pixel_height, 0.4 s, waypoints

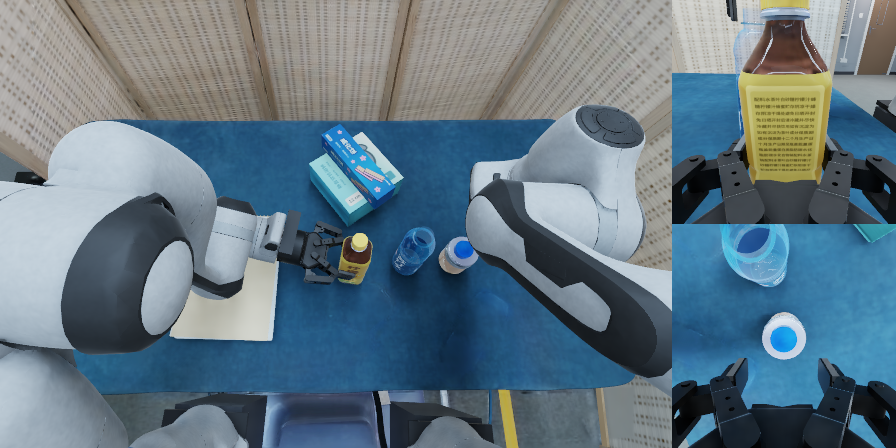R 297 636 240, 0 100 0, 19 0 98, 62. L 45 750 216, 96 21 -17, -16 -6 -99, 56. Camera 838, 2 93 37, 100 -2 0

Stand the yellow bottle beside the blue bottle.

R485232202500500500501 L354254094505497494460
